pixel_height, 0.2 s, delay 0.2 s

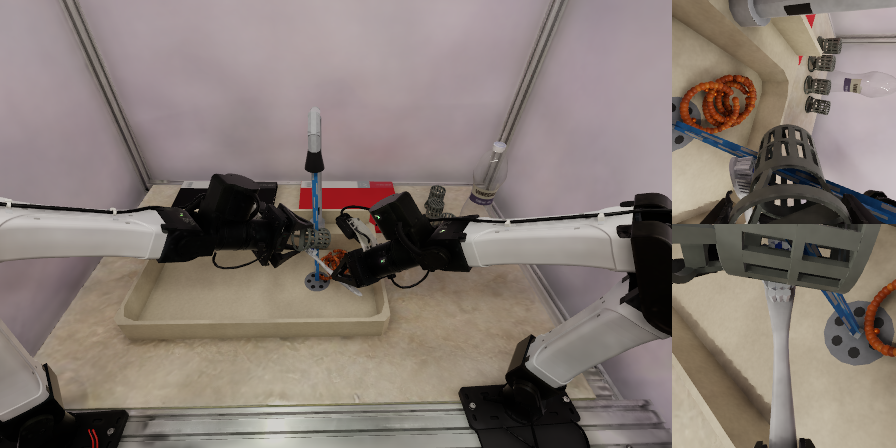R 20 510 424, -71 66 23, 62 45 64, 12. L -61 464 483, 71 51 49, 42 -86 29, 57. Camera 638, 2 66 75, 100 -2 0

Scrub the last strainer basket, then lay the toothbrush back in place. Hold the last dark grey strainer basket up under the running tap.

R340273129469531511488 L301237175500500500459
